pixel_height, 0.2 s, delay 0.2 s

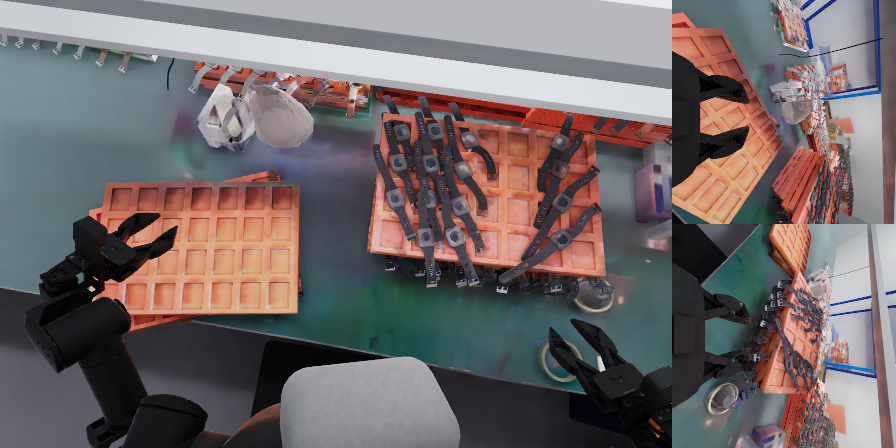R 458 880 52, -27 56 78, 95 0 32, 46. L -374 893 276, 43 58 69, 84 3 -55, 45. Camera 1125, 0 96 29, 100 0 0

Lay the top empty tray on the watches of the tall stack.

R519291259508466492454 L152226218503508514455
